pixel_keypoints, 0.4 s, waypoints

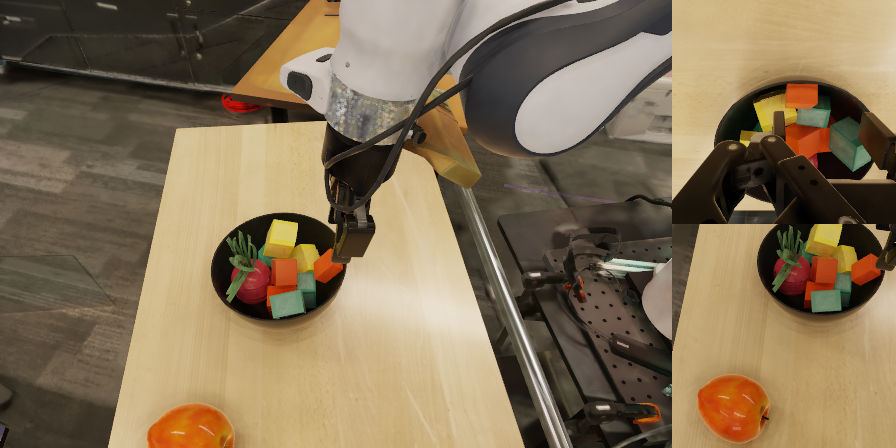R 3 15 565, -16 66 74, 9 75 -65, 58. Camera 552, 0 -66 -75

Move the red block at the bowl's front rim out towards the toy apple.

R516400500493483496498554500
